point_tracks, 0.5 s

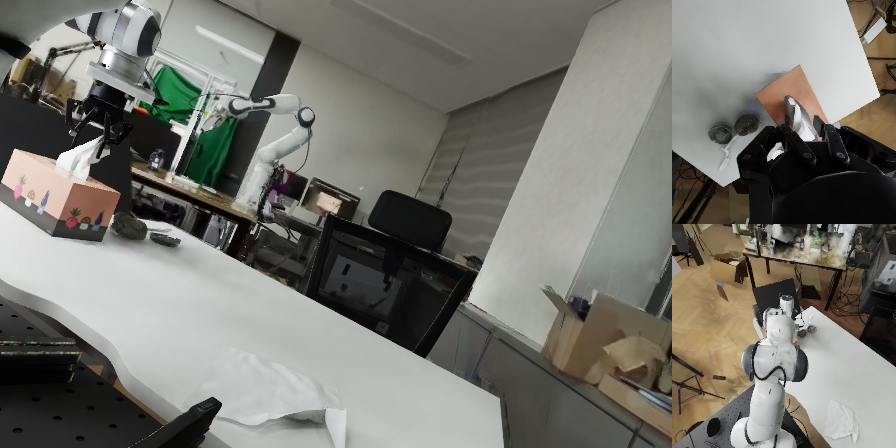R -559 -167 954, -38 92 1, -77 -31 -56, 48. Camera 281, 39 -92 -3
0: (106.9, 100.1, 0.953)
1: (102.7, 155.7, 0.973)
2: (69.7, 143.3, 0.935)

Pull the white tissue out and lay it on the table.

0: (108.4, 101.3, 0.952)
1: (93.1, 152.7, 0.961)
2: (83.3, 149.1, 0.950)
